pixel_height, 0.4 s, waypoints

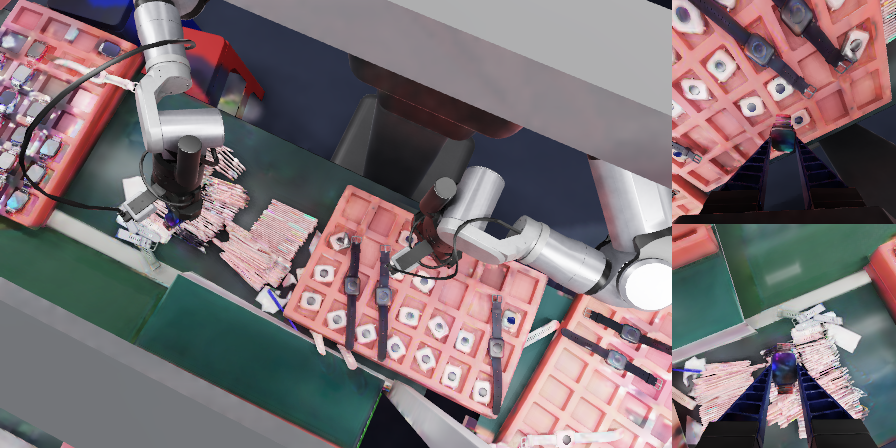R -343 943 222, -36 87 -34, -68 0 73, 35. L 191 967 158, -10 99 -7, -56 0 83, 36. Camera 1086, 0 98 21, 100 0 0

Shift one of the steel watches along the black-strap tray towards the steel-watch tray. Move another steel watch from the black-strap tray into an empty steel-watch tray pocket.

R124171144500556500489 L397237127500551499488
